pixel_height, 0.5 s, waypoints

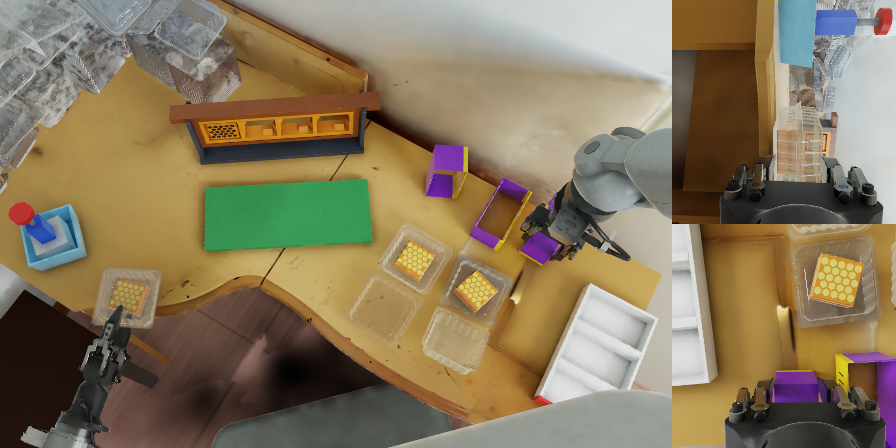R 353 1030 363, 0 100 0, -82 0 57, 51. L -363 1058 252, 25 0 97, 0 -100 0, 51. Camera 1083, 0 93 37, 100 0 0

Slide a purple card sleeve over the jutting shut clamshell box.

R539249053500500500495 L124316025500500500492
